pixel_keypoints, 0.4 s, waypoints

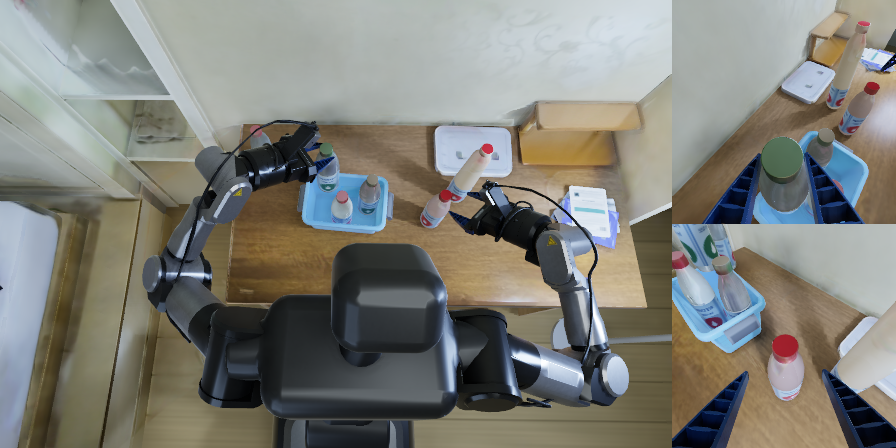R 332 -51 1090, -55 -34 76, 71 -67 22, 70. L -27 -173 1007, 72 -31 62, 56 79 -25, 38. Camera 1261, 0 -30 -95

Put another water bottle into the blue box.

R649486533603478532622451529 L454426552493414554488405544
